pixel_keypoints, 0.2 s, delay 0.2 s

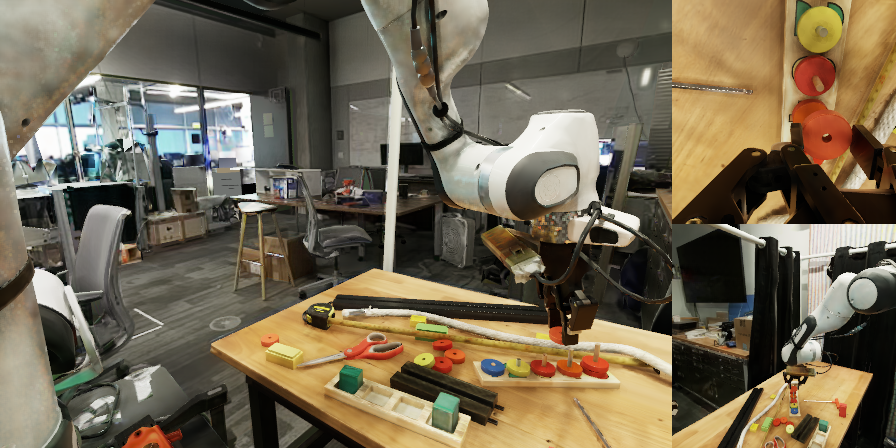R 365 172 594, 17 94 29, 5 -30 95, 36. Camera 387, -2 -98 -20

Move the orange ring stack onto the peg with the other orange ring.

R727568484733671522727660465
